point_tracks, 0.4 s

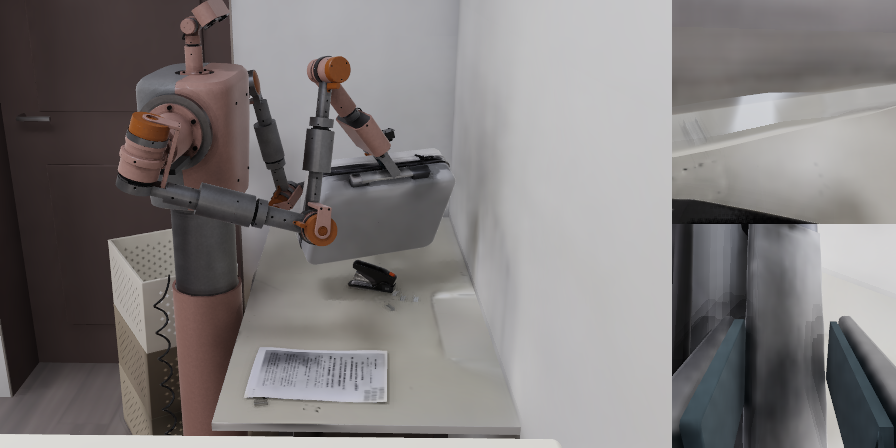R 126 -125 1776, 56 69 45, 35 30 -89, 25. L 98 27 2047, -20 61 -77, -96 -26 3, 78. Camera 879, 0 -94 -34
0: (362.5, 130.5, 1.721)
1: (387.1, 167.2, 1.796)
2: (395.1, 171.8, 1.756)
10: (379.8, 207.5, 2.139)
11: (355.1, 229.5, 2.049)
12: (390.8, 239.3, 2.046)

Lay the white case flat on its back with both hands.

0: (360.6, 134.0, 1.729)
1: (387.2, 171.0, 1.795)
2: (390.4, 173.6, 1.778)
10: (381.7, 200.4, 2.152)
11: (355.3, 222.8, 2.068)
12: (390.4, 233.6, 2.062)
